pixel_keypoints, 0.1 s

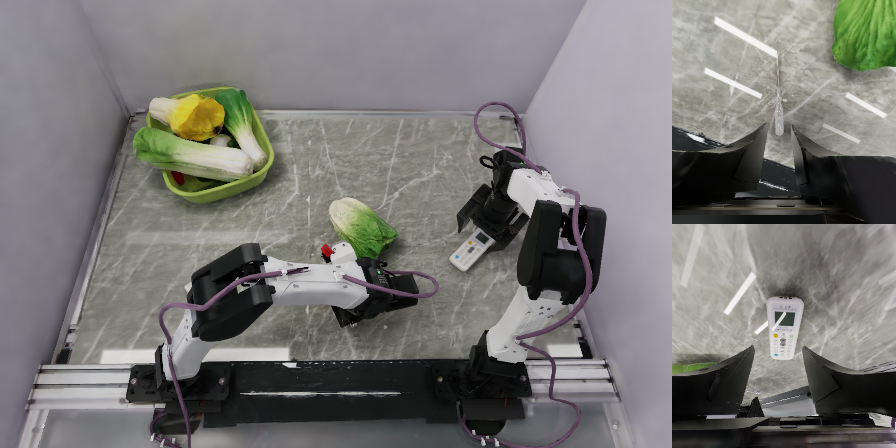R 336 30 1057, 5 40 92, 73 61 -31, 78. L 27 182 968, -24 6 97, 89 -39 24, 38. Camera 969, 3 -51 -86

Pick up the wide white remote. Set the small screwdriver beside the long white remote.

R657485497629500497661535496 L529638495523617497497636493
